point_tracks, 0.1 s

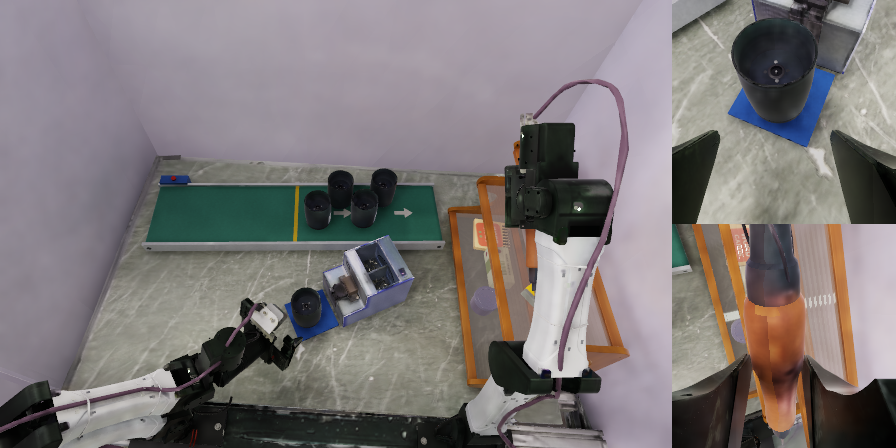R 349 -17 721, 40 -11 91, 91 0 -41, 37. L -116 228 922, 62 -41 67, 75 56 -35, 89. Camera 985, 2 -54 -84
0: (538.0, 221.7, 0.612)
1: (517.3, 214.6, 0.733)
2: (553.5, 214.2, 0.710)
10: (242.8, 359.5, 0.842)
11: (301.5, 341.6, 0.903)
12: (267.3, 310.3, 0.942)

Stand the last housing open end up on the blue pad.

0: (549.9, 219.9, 0.615)
1: (536.4, 215.1, 0.731)
2: (562.4, 214.3, 0.712)
10: (242.6, 359.8, 0.843)
11: (301.3, 342.1, 0.904)
12: (267.1, 310.6, 0.942)
